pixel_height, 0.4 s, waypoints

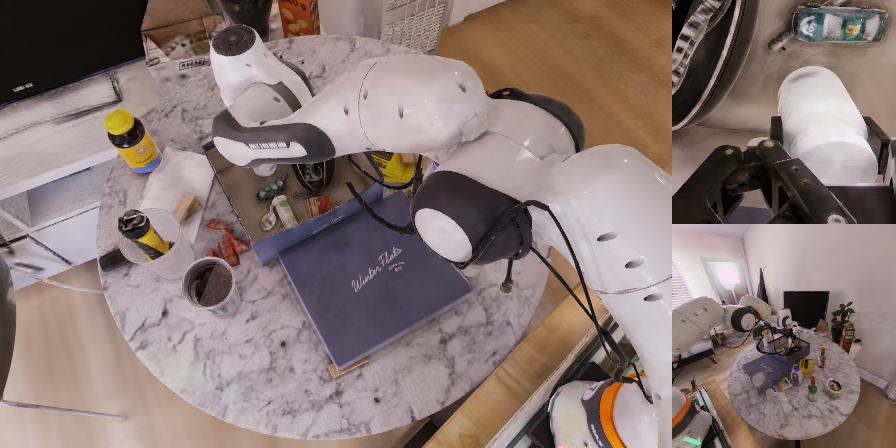R -180 803 582, -5 99 11, -81 3 -59, 55. Camera 884, -1 89 45, 100 1 0

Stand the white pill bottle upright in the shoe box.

R260154069502499504460
